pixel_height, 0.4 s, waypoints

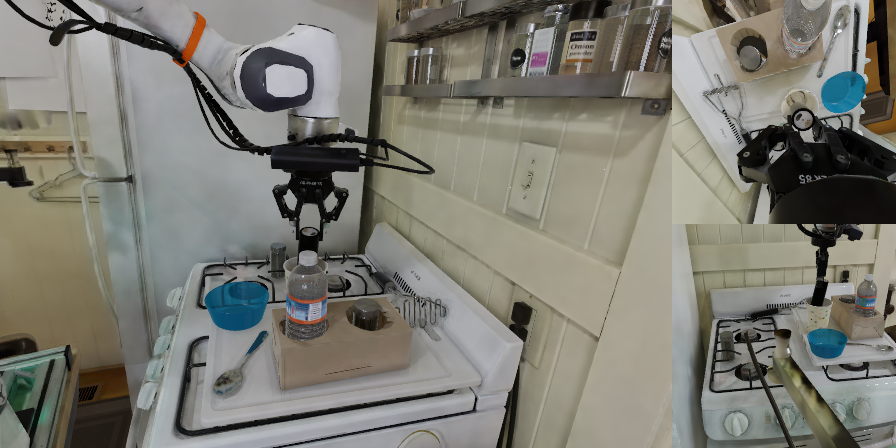R -36 249 658, 0 100 3, -100 0 -2, 39. Camera 492, 2 32 95, 100 -6 0

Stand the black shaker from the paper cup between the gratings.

R308217279496502500462
